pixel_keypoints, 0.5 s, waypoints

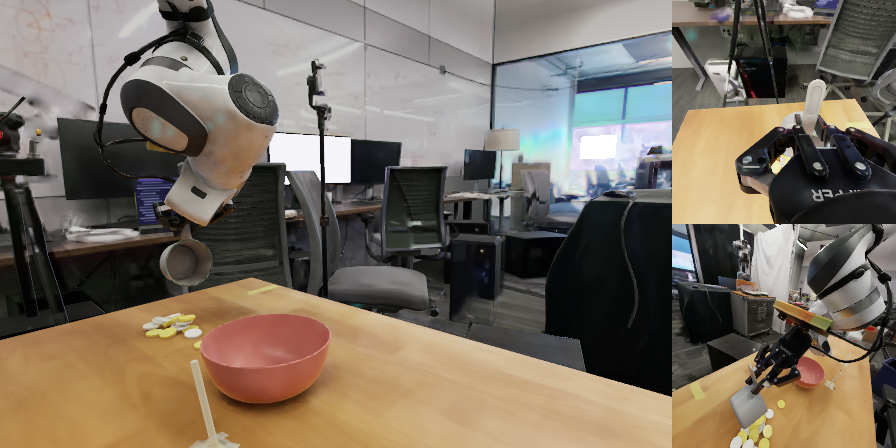R -274 8 723, -52 46 72, 76 -13 64, 20. Camera 285, -2 -99 -14

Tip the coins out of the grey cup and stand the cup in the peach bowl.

R378407484349497438360494427
